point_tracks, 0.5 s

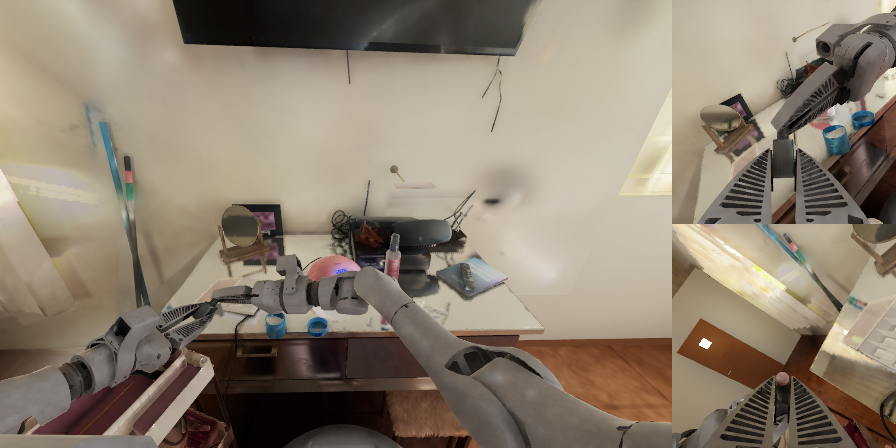R -288 180 673, -97 9 23, 25 52 81, 16. L -320 215 653, 36 -11 92, 80 55 -25, 30. Base. Camera 626, 0 -89 -45
0: (263.8, 294.9, 0.645)
1: (215.6, 294.2, 0.658)
2: (224.3, 298.6, 0.688)
10: (154.3, 338.3, 0.542)
11: (210.3, 319.9, 0.647)
12: (196.3, 306.8, 0.659)
base: (0.000, 0.000, 0.000)

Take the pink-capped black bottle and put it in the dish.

0: (263.7, 294.7, 0.645)
1: (212.5, 292.4, 0.649)
2: (227.0, 299.8, 0.698)
10: (154.2, 337.9, 0.542)
11: (208.6, 318.1, 0.649)
12: (197.9, 308.1, 0.658)
